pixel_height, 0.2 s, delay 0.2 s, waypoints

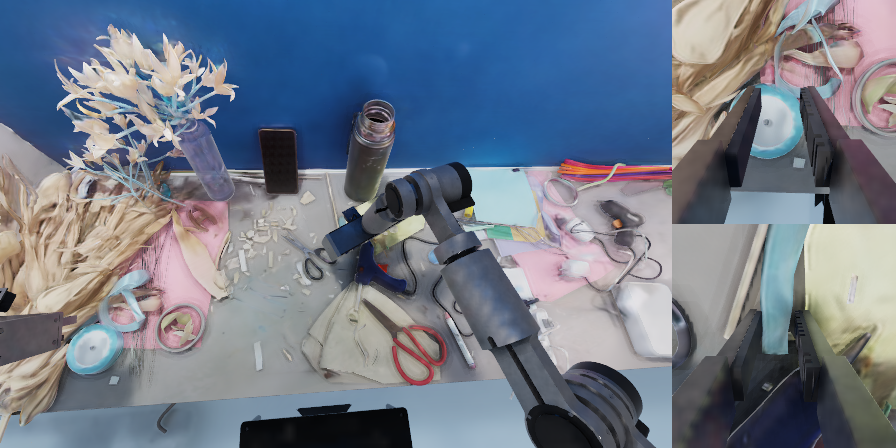R 74 608 255, -8 97 22, 85 -4 52, 18. L -394 484 59, -3 96 29, 100 1 9, 21. Camera 622, 5 90 44, 100 -6 0

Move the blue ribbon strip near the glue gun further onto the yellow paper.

R354238035500500500482 L058321138500501500499
